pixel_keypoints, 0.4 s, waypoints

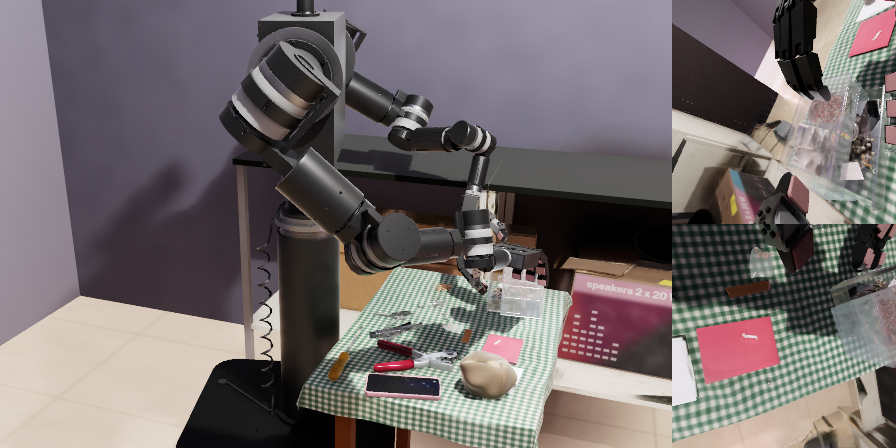R 420 179 1947, -38 19 91, 86 42 27, 117, tips -36 84 168, 69 210 226, 70 237 201, 63 256 169. L 484 66 2146, 40 65 64, 1 -70 71, 117, tips -34 -91 164, 51 -213 208, 52 -244 186, 46 -262 153. Base. Camera 945, 0 -94 -34

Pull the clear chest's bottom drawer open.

R685593500638586501677615499t501500500i500500500m500500500r500500500 L645493502654506504661561501t500500500i501500500m500500500r500500500 B500500500
